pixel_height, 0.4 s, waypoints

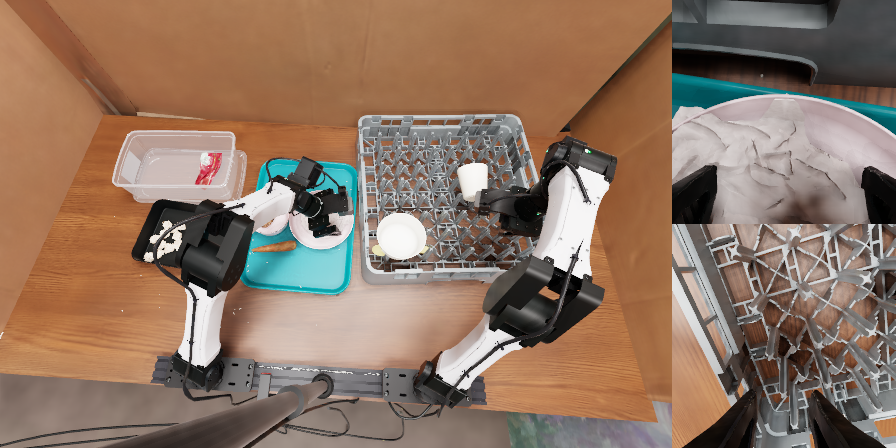R 388 682 289, -4 100 0, 26 1 97, 28. L 6 846 379, 59 81 2, 6 -2 -100, 80. Camera 872, 0 92 40, 100 -1 0

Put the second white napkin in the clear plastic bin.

R504227190500500500499 L336213067499499502459
